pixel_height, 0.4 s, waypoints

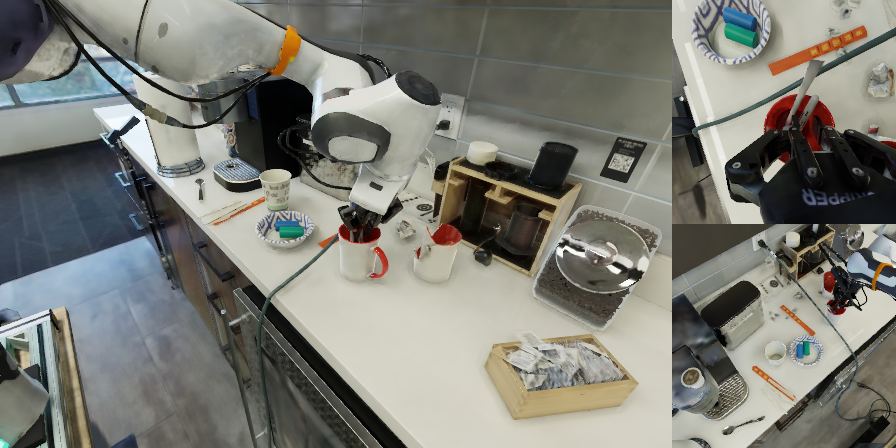R 61 406 604, -15 92 37, 93 1 36, 23. Camera 515, 1 54 84, 100 -1 0

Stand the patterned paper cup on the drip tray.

R367214162500500500501
